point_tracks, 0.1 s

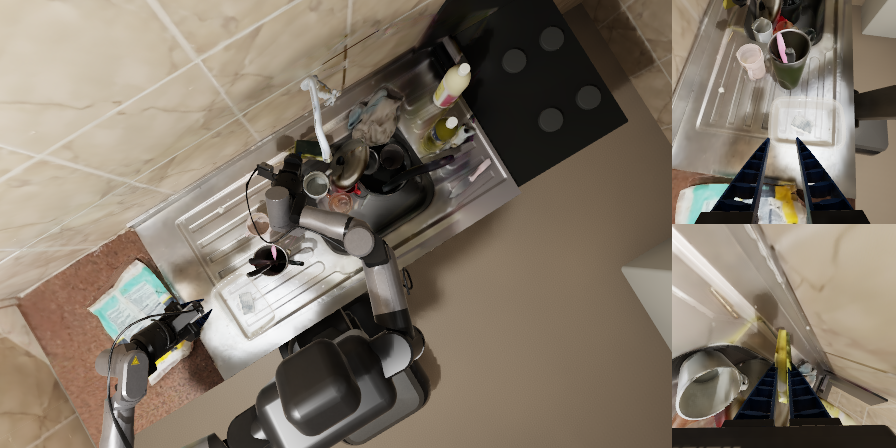R -119 -225 1328, 13 -67 73, 13 -72 -68, 11. L -391 247 1192, 44 -34 83, 65 76 -3, 35. Camera 1423, 0 -4 -100
0: (292.7, 177.2, 1.241)
1: (299.9, 159.9, 1.339)
2: (300.5, 152.1, 1.318)
10: (173.2, 329.5, 1.092)
11: (210.5, 314.1, 1.191)
12: (198.6, 299.9, 1.193)

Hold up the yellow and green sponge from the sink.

0: (292.7, 177.2, 1.240)
1: (300.0, 158.5, 1.335)
2: (300.4, 153.5, 1.321)
10: (173.2, 329.5, 1.092)
11: (210.4, 314.1, 1.191)
12: (198.5, 299.9, 1.193)
